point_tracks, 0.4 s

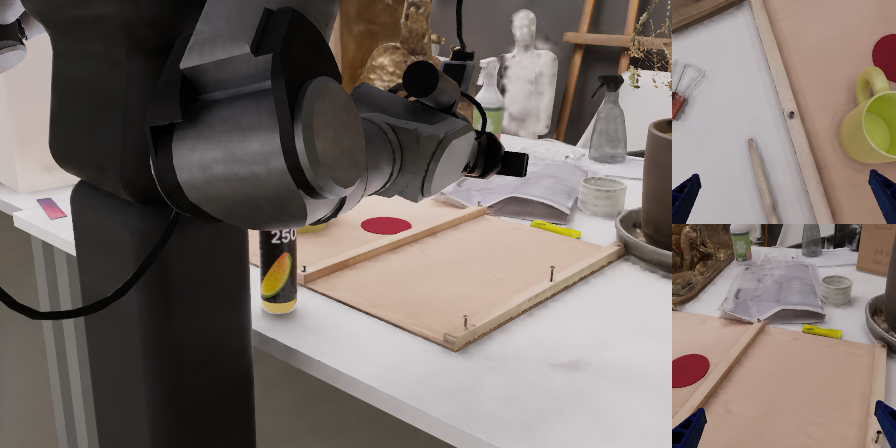R 175 -83 1015, 37 -6 93, 92 14 -36, 99. L -170 -217 1380, 56 65 52, 49 24 -83, 103. Camera 466, 1 -94 -33
0: (448.8, 158.7, 0.903)
1: (426.4, 154.8, 1.036)
2: (516.5, 165.3, 0.993)
10: (195.5, 49.6, 1.318)
11: (253.9, 105.3, 1.328)
12: (226.6, 97.5, 1.431)

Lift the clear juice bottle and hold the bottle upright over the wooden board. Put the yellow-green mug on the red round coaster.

0: (416.8, 201.6, 0.882)
1: (370.7, 192.7, 1.005)
2: (458.1, 195.3, 0.997)
10: (235.1, 57.5, 1.299)
11: (282.3, 124.1, 1.309)
12: (246.8, 115.4, 1.406)
